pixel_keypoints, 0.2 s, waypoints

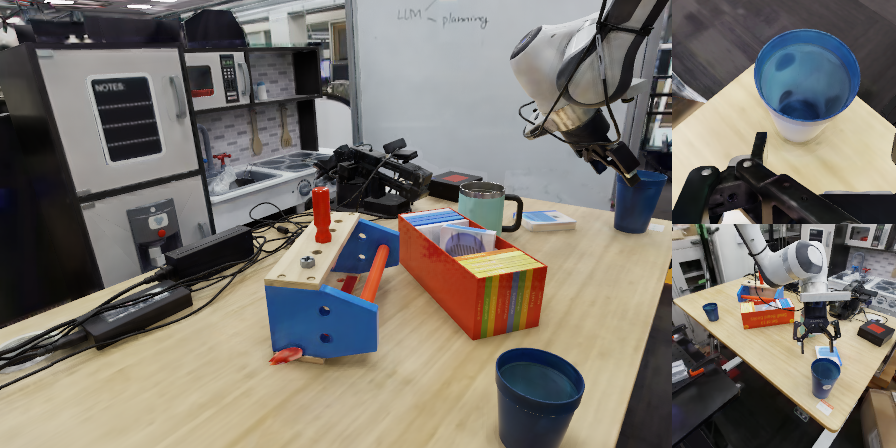R 566 -93 837, 69 66 30, 7 36 -93, 89. Camera 360, -5 -93 -36

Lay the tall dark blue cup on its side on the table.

R745370515757424515796444516
